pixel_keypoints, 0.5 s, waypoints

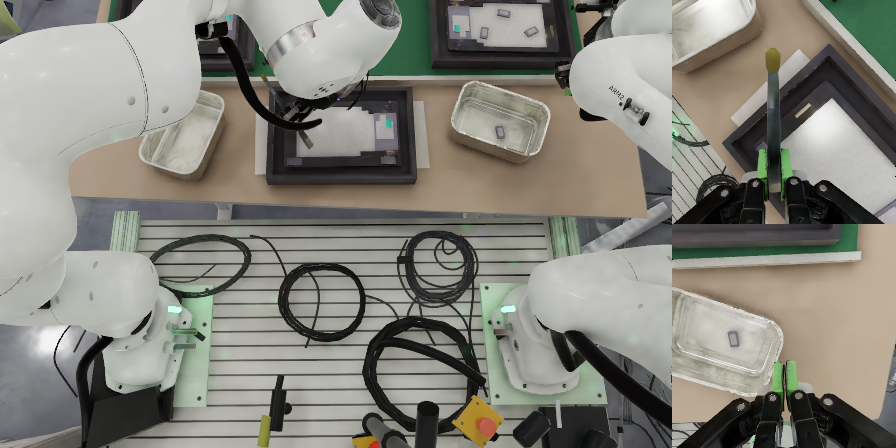R 435 -250 935, 0 13 99, 100 -1 0, 0. L -75 -197 952, -39 24 89, 64 -63 45, 8. Camera 973, 0 -31 -95

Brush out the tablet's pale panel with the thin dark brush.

R769253500731297500740297500 L537315519503340510499352515
